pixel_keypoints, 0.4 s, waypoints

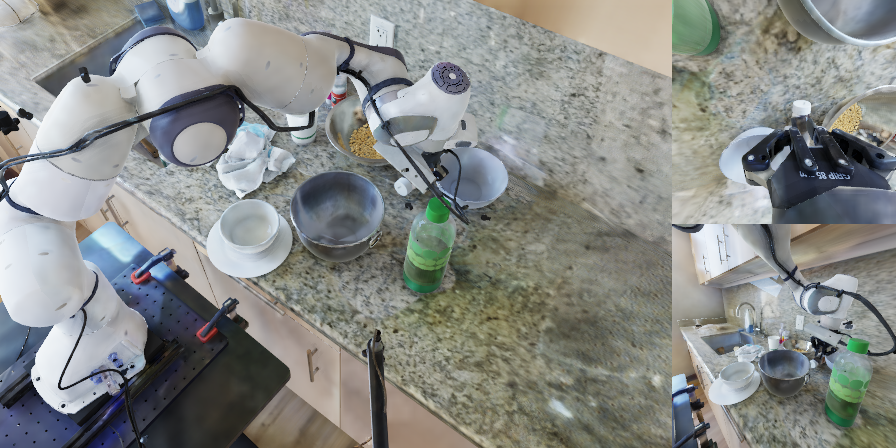R 177 -112 1217, -4 38 92, -69 -68 25, 24. Camera 1181, -1 -59 -81

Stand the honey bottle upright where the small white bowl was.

R584383497586441495560407501
